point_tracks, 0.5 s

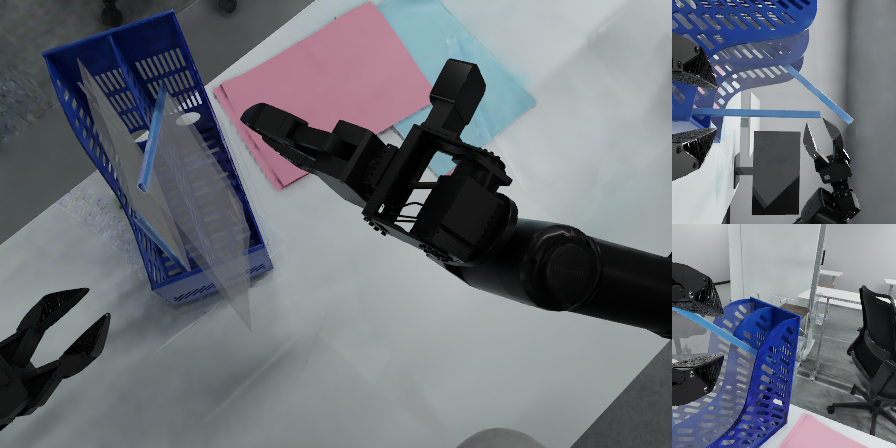R -82 -103 726, -74 -36 57, 44 37 82, 39. L -307 104 847, 73 -69 4, 68 70 -23, 40. Camera 1006, 0 -31 -95
0: (343.4, 161.9, 0.659)
1: (245.0, 114.6, 0.702)
2: (274.2, 141.1, 0.750)
10: (21.2, 373.0, 0.842)
11: (106.5, 324.2, 0.840)
12: (78.5, 289.7, 0.854)

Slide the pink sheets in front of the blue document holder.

0: (359.3, 201.0, 0.770)
1: (275.2, 137.7, 0.785)
2: (303.4, 138.8, 0.837)
10: (13.9, 377.5, 0.841)
11: (98.9, 328.3, 0.839)
12: (70.3, 293.4, 0.852)
